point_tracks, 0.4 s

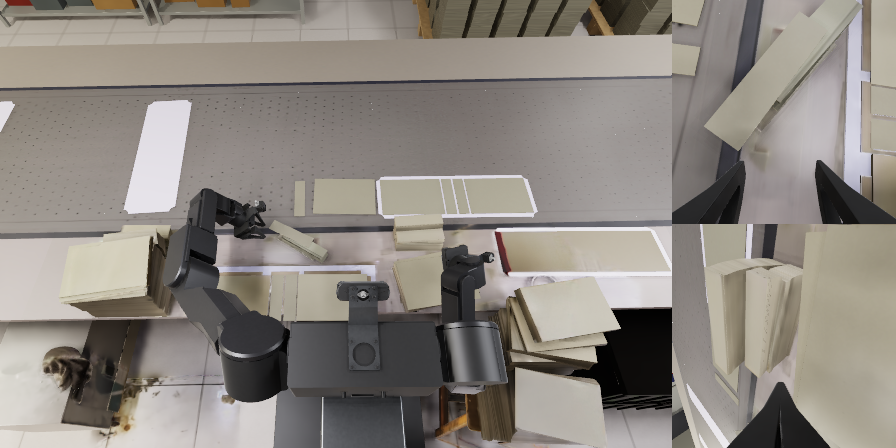R 330 98 1209, -17 -19 97, 18 96 22, 0. L -246 21 1326, 61 39 68, 12 81 -58, 47. Camera 1249, -1 -50 -86
0: (464.0, 267.9, 1.093)
1: (444.4, 253.2, 1.207)
2: (445.2, 259.4, 1.212)
10: (233.3, 215.6, 1.244)
11: (262.1, 238.7, 1.307)
12: (261.7, 222.2, 1.346)

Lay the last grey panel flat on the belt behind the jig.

0: (464.2, 267.9, 1.093)
1: (444.7, 253.2, 1.207)
2: (445.5, 259.4, 1.212)
10: (241.7, 203.5, 1.261)
11: (265.4, 231.0, 1.322)
12: (269.4, 213.3, 1.360)
